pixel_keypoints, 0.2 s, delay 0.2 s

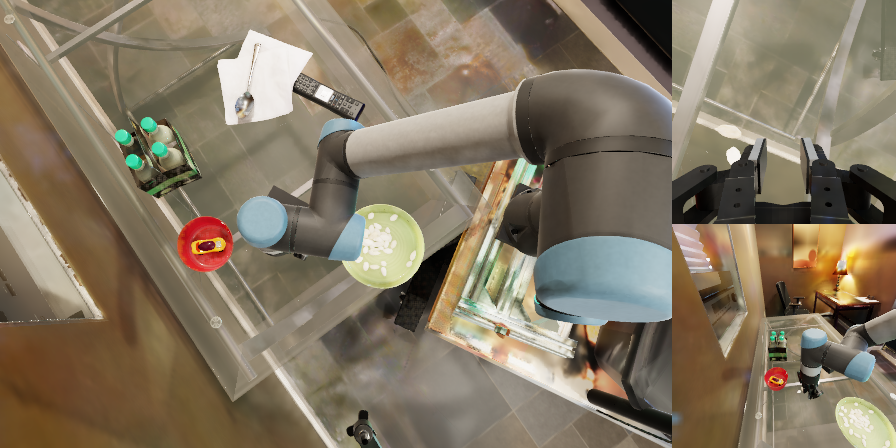R -112 43 941, 0 17 99, 87 48 -8, 25. Camera 975, 0 -17 -99

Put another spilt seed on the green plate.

R418511508417516507438533506
